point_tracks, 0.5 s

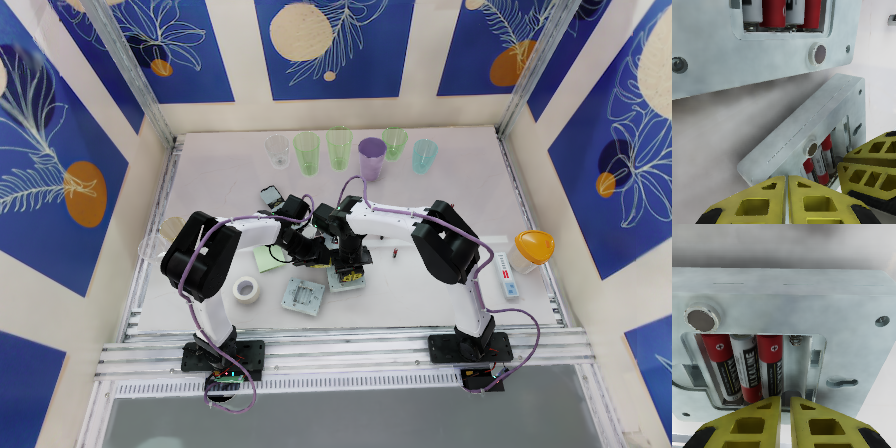R 41 144 1003, 3 71 71, 98 -15 10, 4. L -22 109 1024, 67 48 56, 71 -23 -66, 0. Camera 971, -1 -52 -86
0: (350.8, 247.8, 0.919)
1: (346.7, 277.9, 1.002)
2: (355.2, 276.4, 1.005)
10: (296.1, 244.1, 0.956)
11: (330.5, 263.0, 1.017)
12: (325.5, 264.1, 1.030)

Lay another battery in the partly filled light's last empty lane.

0: (360.1, 234.1, 0.880)
1: (357.0, 267.6, 0.961)
2: (365.5, 265.6, 0.964)
10: (295.1, 246.2, 0.957)
11: (328.3, 266.0, 1.020)
12: (323.1, 267.1, 1.033)
